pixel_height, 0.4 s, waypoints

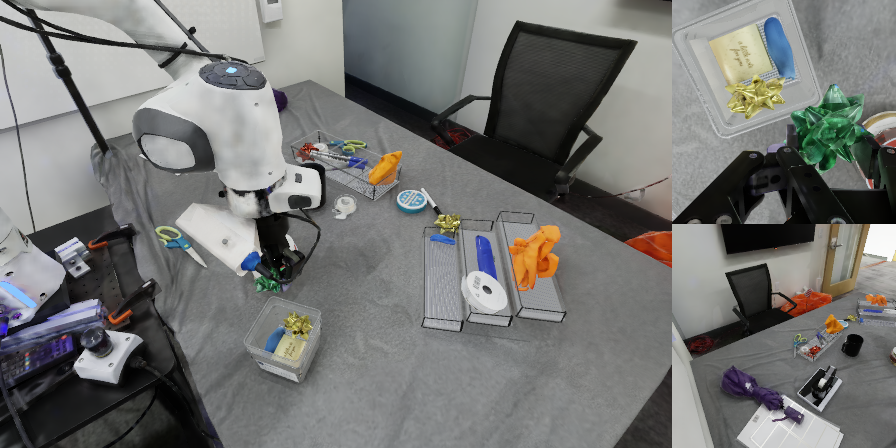R -124 483 400, -2 100 -1, -74 -1 67, 45. Camera 624, -3 67 74, 100 4 0

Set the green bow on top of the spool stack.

R272233133502459498460
